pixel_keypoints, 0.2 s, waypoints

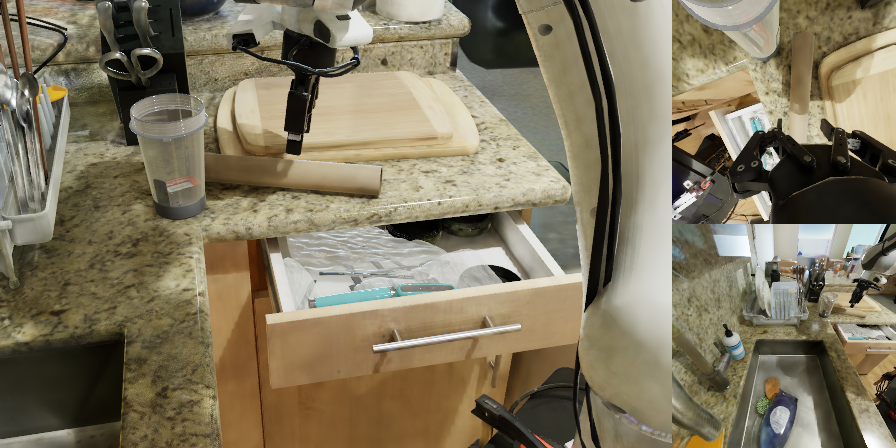R -55 -124 1058, -14 82 55, 13 -53 84, 70. Camera 555, 0 -84 -54

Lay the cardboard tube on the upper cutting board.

R471270508457405511468366507
